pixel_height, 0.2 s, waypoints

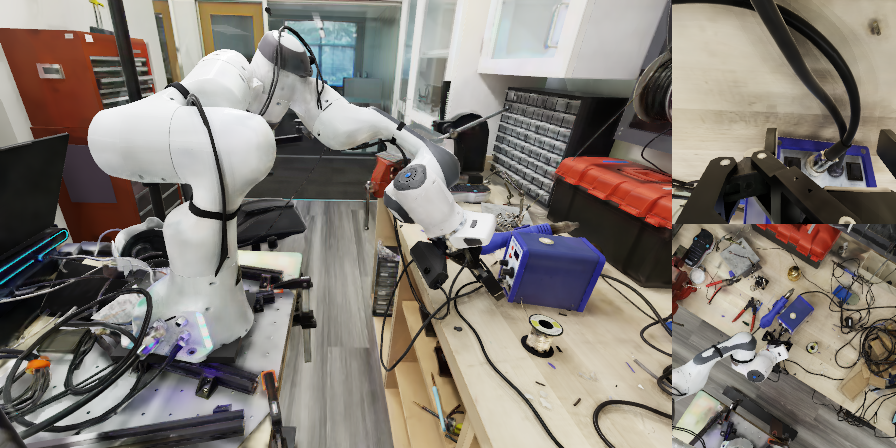R 366 446 607, 65 76 5, -8 0 100, 79. Camera 465, 1 44 90, 100 -3 0

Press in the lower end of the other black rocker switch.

R493288017500498499509
